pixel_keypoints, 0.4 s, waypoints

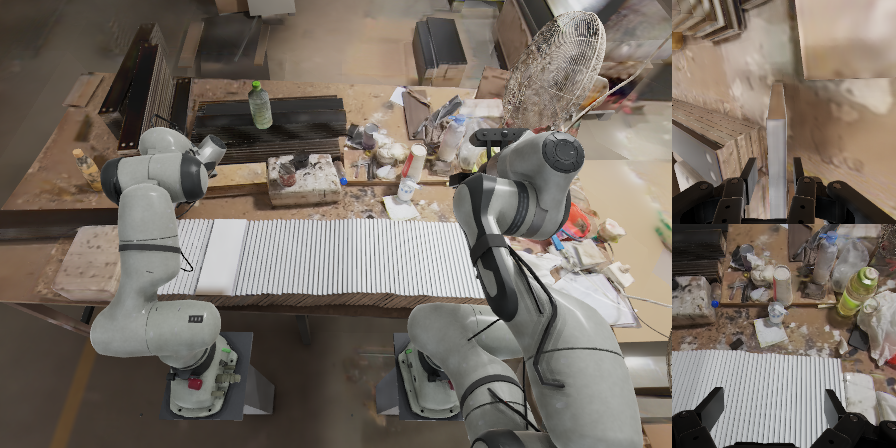R 343 -100 898, -2 2 100, 100 0 2, 88. L -636 -84 1390, -66 56 50, 75 38 54, 36. Camera 1255, 2 -51 -86

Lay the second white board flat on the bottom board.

L348461481340491479328485483
